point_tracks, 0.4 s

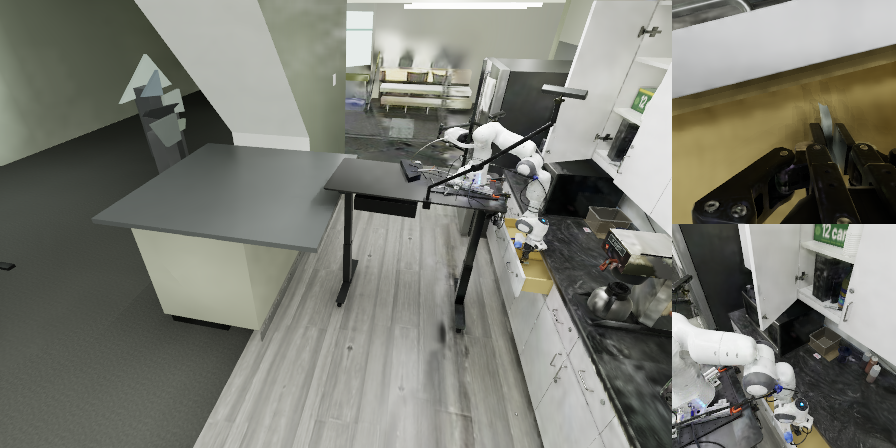R 1275 253 2335, -6 79 61, 44 -52 73, 14. Camera 1355, 0 -84 -54
0: (529.1, 247.7, 2.263)
1: (521.9, 262.4, 2.323)
2: (522.1, 259.4, 2.348)

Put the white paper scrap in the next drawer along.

0: (529.1, 247.7, 2.266)
1: (522.2, 261.7, 2.332)
2: (522.2, 259.9, 2.346)
